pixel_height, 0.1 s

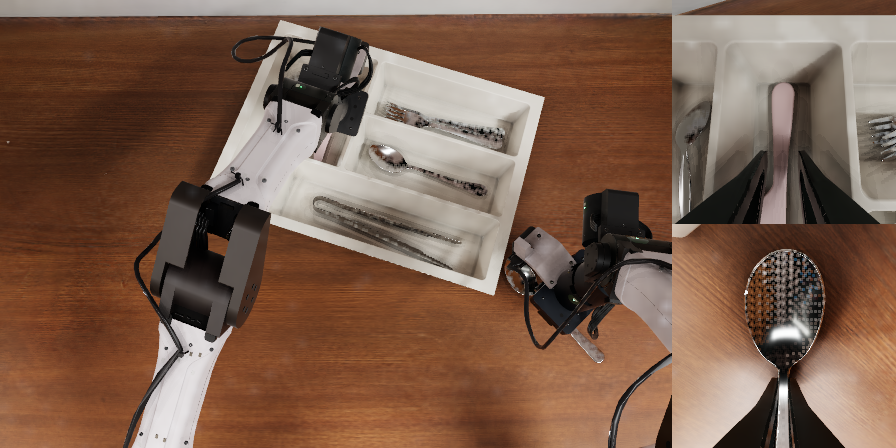R 320 889 209, -7 100 6, 74 1 67, 8. L 22 872 518, 18 83 53, 95 0 -31, 26. Camera 903, 2 94 34, 100 -2 0

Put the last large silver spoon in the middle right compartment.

R550304014499500498492 L338092065500500500501
